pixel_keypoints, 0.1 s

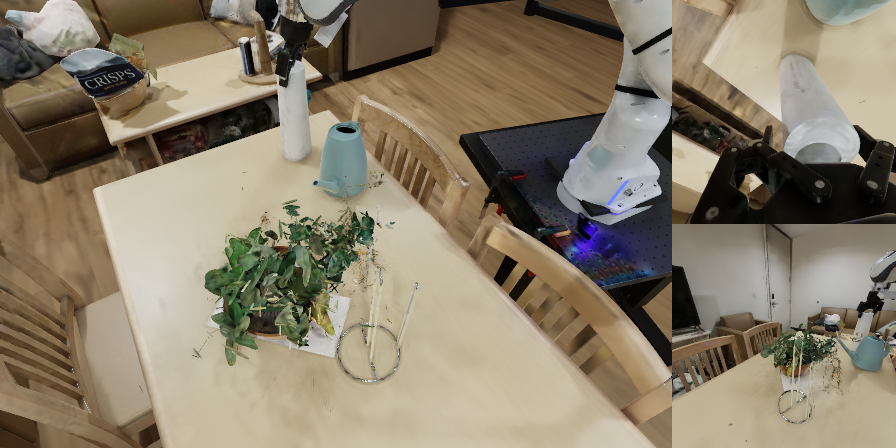R -118 -377 1075, -18 58 79, -30 73 -61, 88. Camera 816, -1 -65 -76

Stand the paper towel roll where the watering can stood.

R459203484462254488445288483
